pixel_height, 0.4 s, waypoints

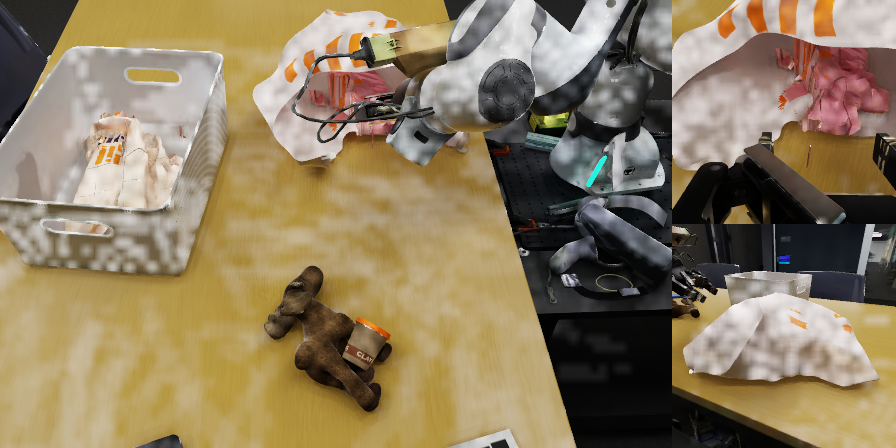R 82 608 802, -31 61 73, 93 4 36, 71. Camera 764, 0 74 67, 100 0 0

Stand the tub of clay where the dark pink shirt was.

R395178147443518516499
